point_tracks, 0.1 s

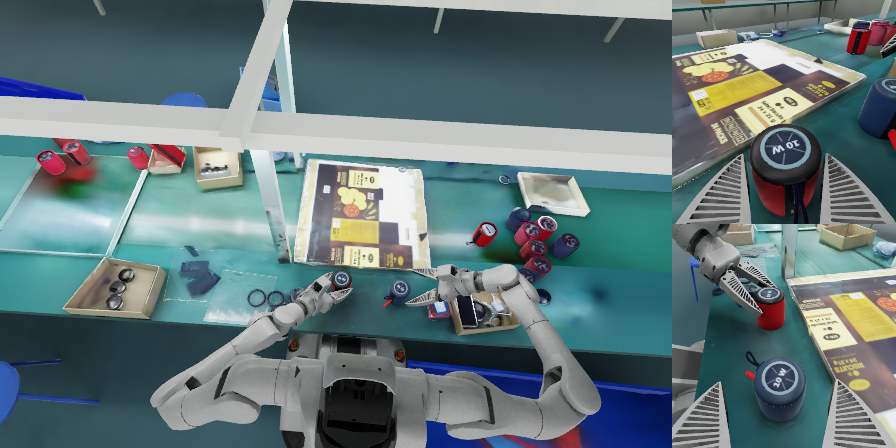R 270 225 1297, -72 18 67, 26 -82 51, 118. L 14 220 1359, 53 -22 82, 76 57 -33, 84. Camera 1336, 2 -53 -85
0: (442.8, 284.7, 1.217)
1: (408.7, 305.2, 1.262)
2: (414.8, 270.1, 1.333)
10: (321.8, 295.2, 1.261)
11: (350.4, 291.6, 1.342)
12: (329.3, 274.4, 1.376)

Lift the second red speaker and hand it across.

0: (442.8, 284.7, 1.217)
1: (408.7, 305.5, 1.261)
2: (414.9, 269.9, 1.333)
10: (321.9, 295.4, 1.260)
11: (349.6, 291.4, 1.343)
12: (330.5, 275.6, 1.374)
